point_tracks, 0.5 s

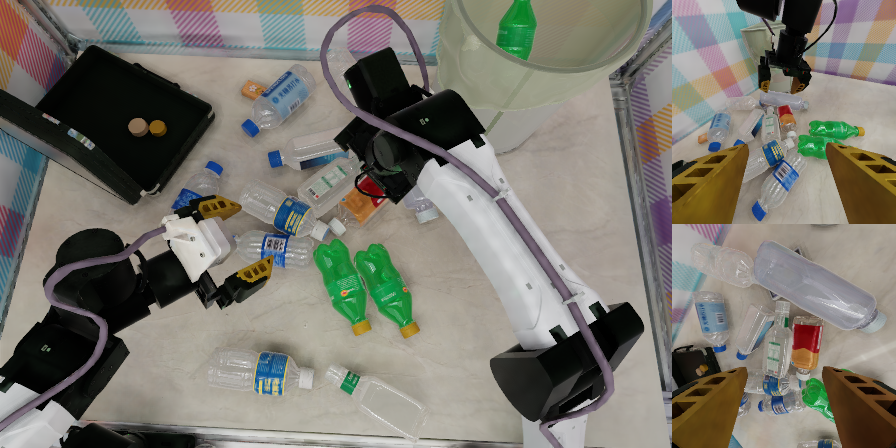R 55 -95 656, -12 -3 99, 71 70 11, 74. L -111 15 553, 76 -43 49, 56 81 -17, 74. Camera 753, 0 -30 -95
0: (391.6, 150.8, 0.537)
1: (350.7, 139.4, 0.651)
2: (393.6, 183.2, 0.661)
10: (159.7, 281.9, 0.494)
11: (269.2, 266.2, 0.545)
12: (230.5, 206.5, 0.561)

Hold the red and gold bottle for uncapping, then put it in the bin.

0: (386.0, 159.9, 0.543)
1: (350.8, 151.2, 0.661)
2: (391.4, 195.6, 0.664)
10: (159.8, 281.9, 0.494)
11: (269.6, 266.6, 0.544)
12: (230.4, 206.1, 0.561)
